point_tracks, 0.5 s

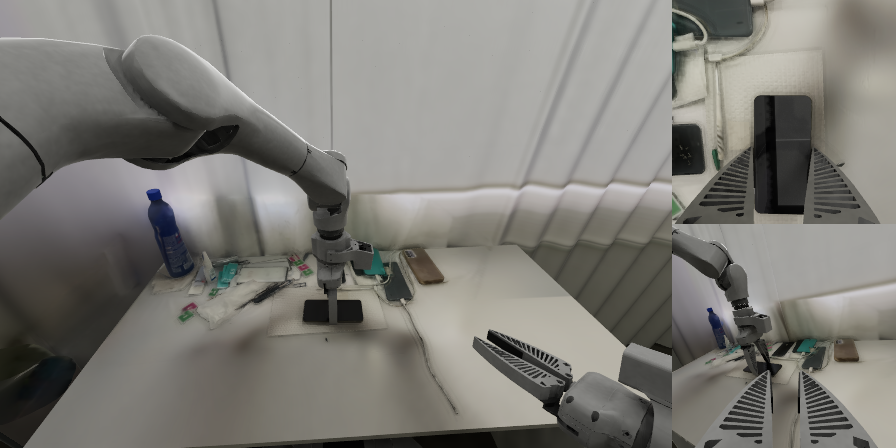R 260 201 459, -52 -21 83, 85 -6 52, 35. L -7 224 722, 1 85 52, 1 52 -85, 71. Base. Camera 588, 0 -85 -52
0: (578.9, 394.2, 0.360)
1: (480.2, 347.3, 0.445)
2: (498.1, 337.9, 0.473)
10: (332.5, 274.0, 0.660)
11: (333.4, 322.3, 0.683)
12: (333.2, 295.4, 0.761)
base: (0.000, 0.000, 0.000)

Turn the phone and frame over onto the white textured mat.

0: (586.4, 397.7, 0.355)
1: (485.4, 350.1, 0.442)
2: (504.5, 339.6, 0.470)
10: (332.7, 274.8, 0.663)
11: (333.6, 321.2, 0.691)
12: (333.4, 297.3, 0.760)
